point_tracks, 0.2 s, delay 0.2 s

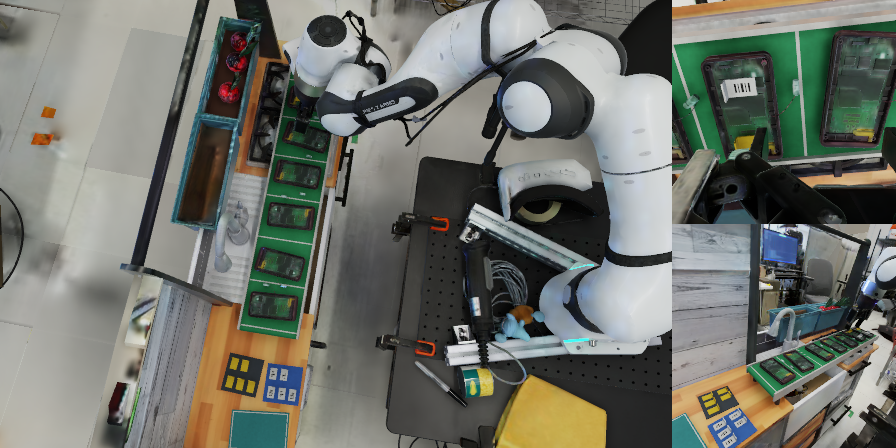R -71 -264 1272, -16 23 96, -25 93 -26, 84. Camera 1291, 0 -25 -97
0: (311.8, 89.5, 1.157)
1: (311.7, 94.2, 1.286)
2: (300.2, 132.6, 1.258)

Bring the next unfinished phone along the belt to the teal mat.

0: (307.0, 110.9, 1.170)
1: (308.5, 111.9, 1.298)
2: (294.2, 149.8, 1.273)
